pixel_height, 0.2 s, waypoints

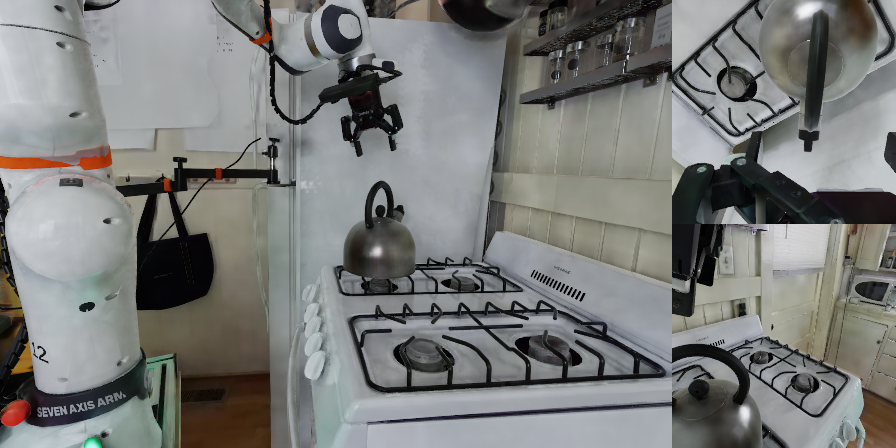R 100 -33 839, 27 95 17, -83 13 54, 88. Camera 293, 0 17 99, 100 -2 0

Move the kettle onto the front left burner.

done
